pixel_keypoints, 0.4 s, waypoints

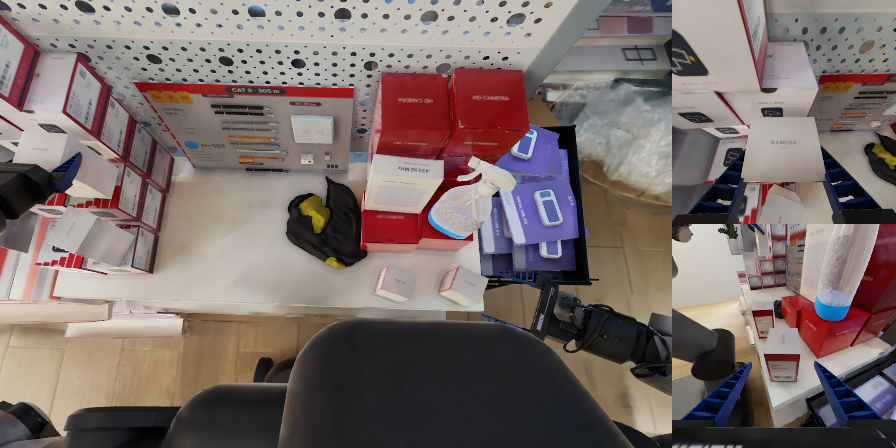R 332 150 735, -85 -26 46, 41 -88 25, 91. L -465 -109 580, 5 -62 78, 100 4 -3, 70. Camera 838, 0 -28 -96

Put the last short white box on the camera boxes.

R723639500650646499665568501 L154462502233401502190399500
